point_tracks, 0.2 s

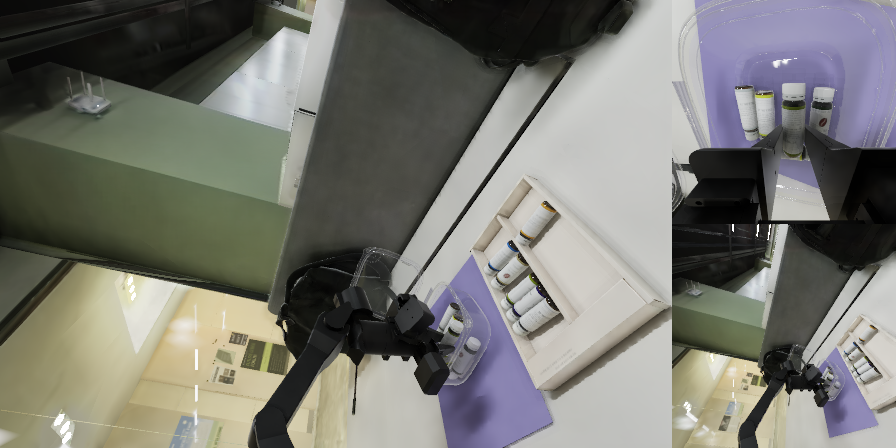R 213 232 615, 93 17 31, 21 46 -87, 19. Camera 390, -96 -25 -13
0: (391.0, 339.4, 0.578)
1: (440.0, 335.4, 0.632)
2: (450.1, 351.1, 0.599)

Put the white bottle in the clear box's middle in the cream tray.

0: (375.6, 339.9, 0.562)
1: (428.0, 336.9, 0.614)
2: (436.2, 350.3, 0.585)
